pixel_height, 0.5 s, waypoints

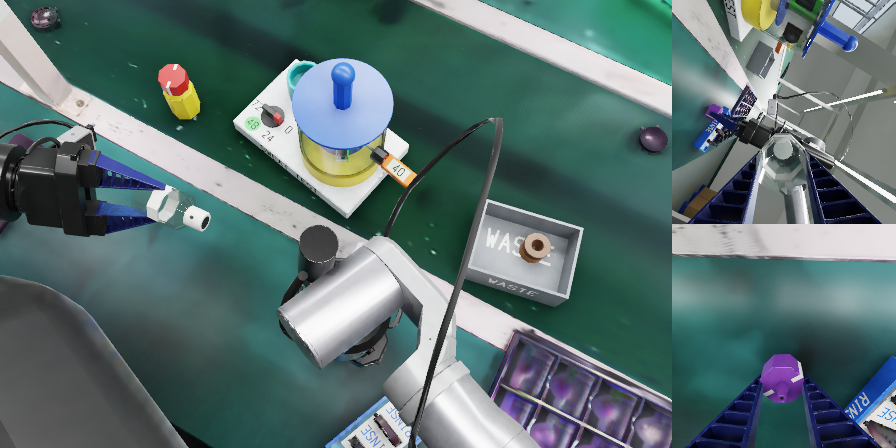R -4 838 115, -5 100 7, 90 7 -43, 38. L -207 683 257, 99 15 -4, 15 -86 49, 42. Camera 869, 0 95 32, 100 0 0

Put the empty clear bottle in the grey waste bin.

R334343025500500500514 L158201186500500500488
